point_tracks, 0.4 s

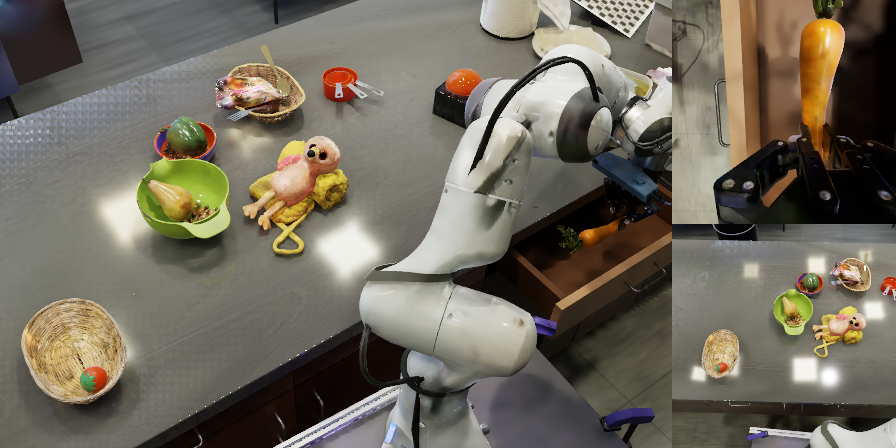R 613 -4 1569, -10 76 65, -54 -59 60, 18. Camera 1118, 0 -68 -73
0: (639.0, 178.3, 1.492)
1: (625.3, 227.5, 1.558)
2: (611.7, 217.3, 1.581)

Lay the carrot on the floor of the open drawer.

0: (633.0, 195.8, 1.524)
1: (616.0, 239.5, 1.600)
2: (609.0, 233.9, 1.611)
